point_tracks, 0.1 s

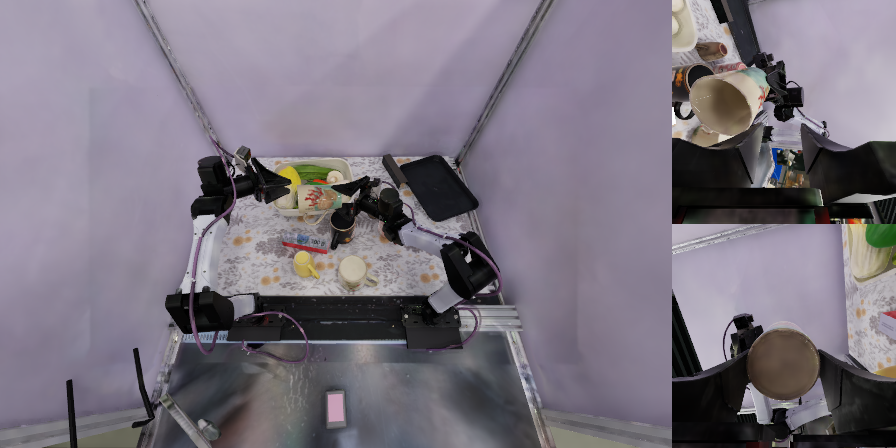R -1 -93 865, -81 -47 34, -6 64 76, 79. L -146 -113 754, 85 -35 40, 25 -41 -88, 47. Camera 972, -1 -51 -86
0: (366.6, 212.5, 0.824)
1: (336.7, 184.6, 0.827)
2: (335.0, 206.3, 0.902)
10: (244.8, 198.0, 0.706)
11: (286.5, 178.8, 0.725)
12: (284.8, 191.2, 0.784)

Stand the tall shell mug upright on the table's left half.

0: (367.4, 209.7, 0.804)
1: (337.1, 183.9, 0.809)
2: (334.7, 195.9, 0.856)
10: (244.7, 197.9, 0.707)
11: (286.5, 178.8, 0.725)
12: (284.8, 191.1, 0.784)
